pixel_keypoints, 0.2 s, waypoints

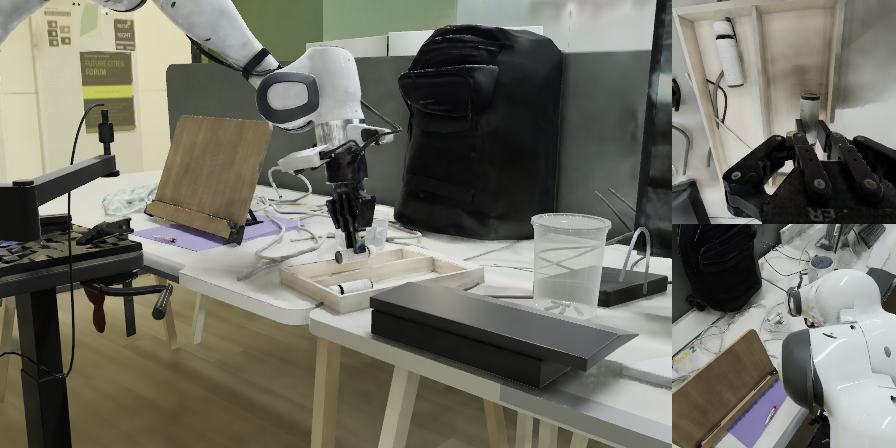R 35 39 1200, 13 99 6, -48 1 88, 22. Camera 337, 0 -98 -21

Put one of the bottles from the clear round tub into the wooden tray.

R516437497529538503522537487
